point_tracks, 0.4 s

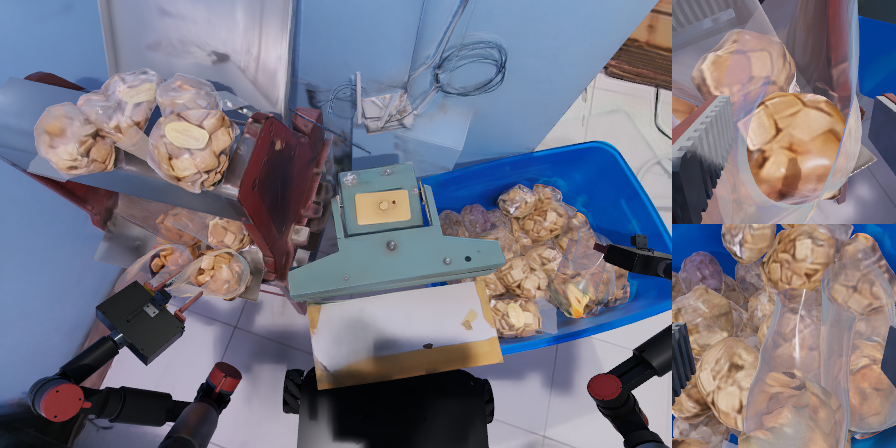R 702 65 1019, -4 -19 98, 98 16 7, 70. L -320 135 863, 52 -49 70, 75 65 -11, 54. Camera 895, -3 -35 -94
0: (651.0, 263.0, 0.901)
1: (596.2, 246.8, 1.016)
2: (629.3, 252.3, 1.022)
10: (138.6, 323.8, 0.779)
11: (199.4, 298.4, 0.859)
12: (174.8, 275.4, 0.867)

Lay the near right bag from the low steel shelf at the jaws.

0: (651.0, 263.1, 0.902)
1: (596.1, 246.8, 1.016)
2: (629.4, 252.3, 1.022)
10: (148.1, 319.8, 0.802)
11: (204.6, 294.0, 0.882)
12: (184.4, 275.0, 0.890)
